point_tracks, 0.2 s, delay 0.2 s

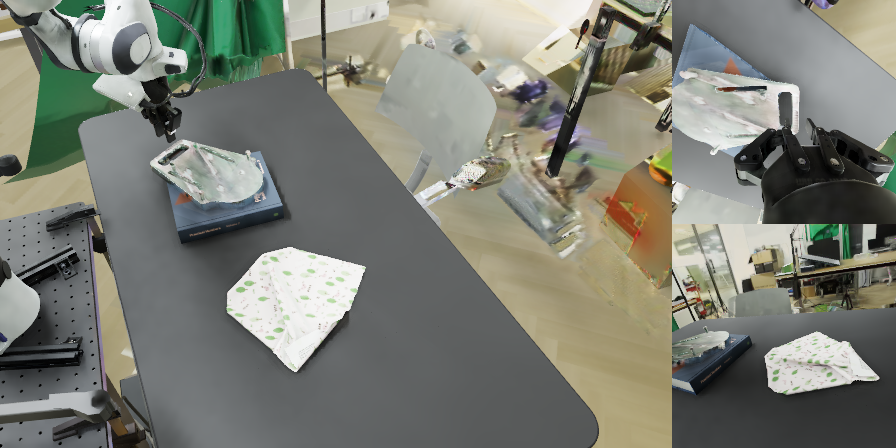R -405 -213 1304, 1 69 72, -81 -42 41, 34. Camera 909, 0 -69 -72
0: (152.3, 90.2, 1.217)
1: (173.1, 138.0, 1.293)
2: (157.6, 130.1, 1.315)

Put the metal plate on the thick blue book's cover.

0: (136.9, 58.0, 1.141)
1: (159.3, 111.1, 1.217)
2: (142.9, 103.3, 1.238)
